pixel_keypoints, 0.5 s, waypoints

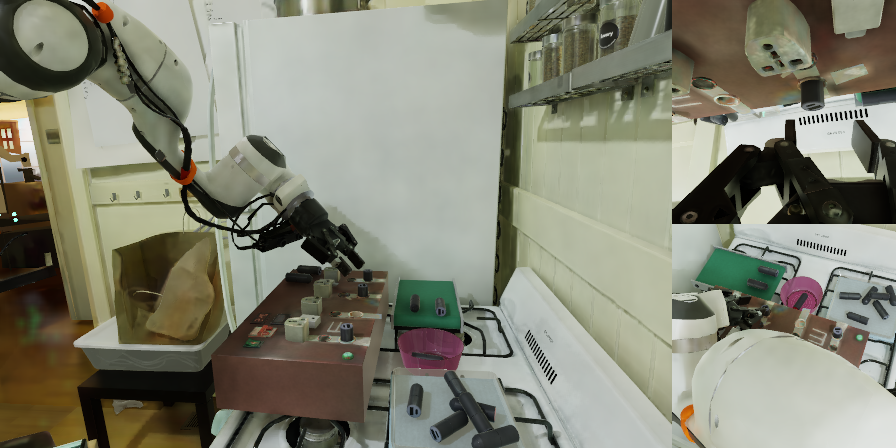R 33 85 807, 65 71 -28, 56 -19 81, 45. Camera 420, -4 -98 -20

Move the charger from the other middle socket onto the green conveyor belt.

R478499497508569500522556494
